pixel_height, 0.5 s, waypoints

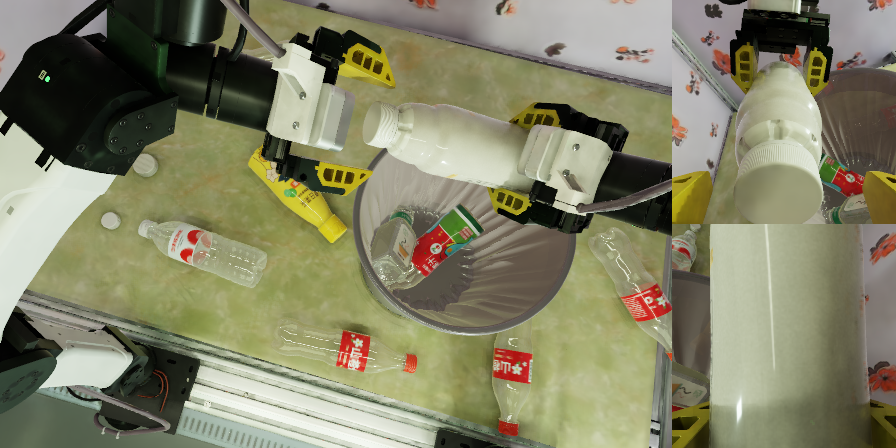R 181 412 176, -68 54 49, 25 -46 85, 57. L 33 357 181, 94 34 -11, -24 38 -89, 76. Camera 773, 1 97 25, 100 -1 0

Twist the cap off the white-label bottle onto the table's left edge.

R509158361500500500482 L371126418503499498501
